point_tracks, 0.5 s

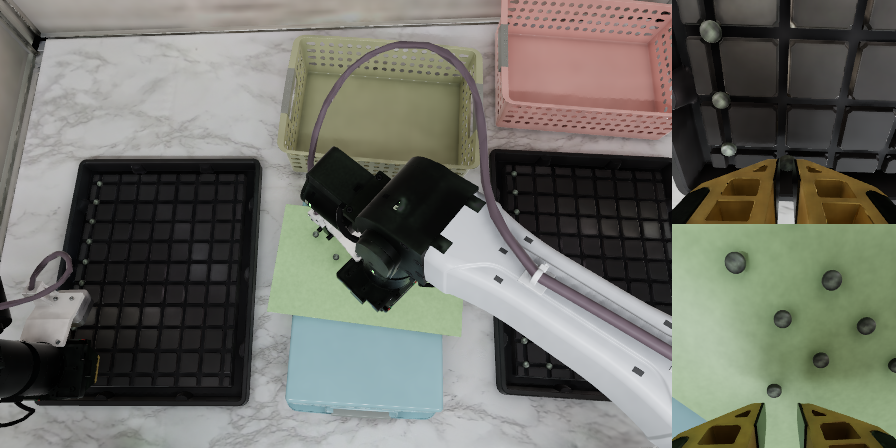R 59 70 586, 1 32 95, 72 -66 22, 18. L -341 196 625, 1 31 95, 100 -2 -1, 7. Camera 694, -1 -32 -95
0: (393.6, 255.7, 0.472)
1: (372.5, 290.4, 0.582)
2: (393.4, 269.7, 0.590)
10: (23.0, 369.4, 0.510)
11: (91.4, 370.1, 0.625)
12: (71.2, 370.5, 0.625)

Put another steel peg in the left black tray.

0: (391.0, 257.5, 0.477)
1: (371.7, 292.0, 0.587)
2: (392.4, 271.1, 0.595)
10: (24.1, 370.3, 0.512)
11: (90.4, 372.1, 0.626)
12: (73.7, 372.0, 0.626)
